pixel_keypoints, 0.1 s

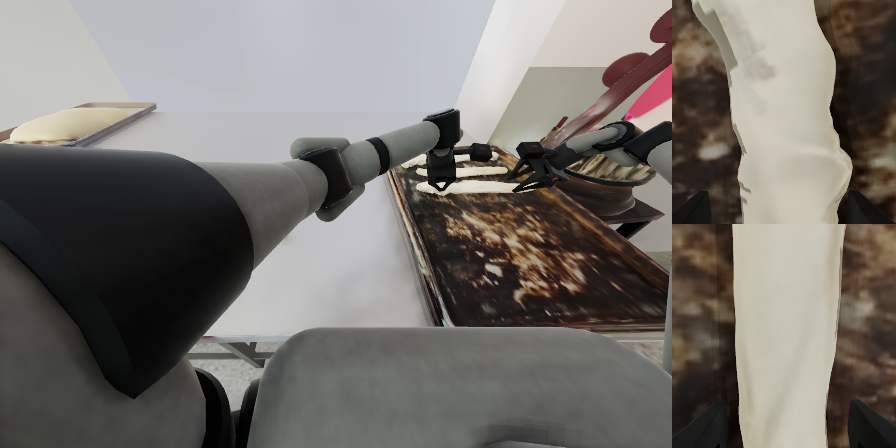R 525 -120 587, -36 44 82, 7 -86 50, 44. L 314 -126 598, 43 47 77, -15 88 -45, 49. Base. Camera 422, 0 -70 -72

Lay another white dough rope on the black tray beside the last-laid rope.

R733388470683450467674422479 L607381452609445455607413463
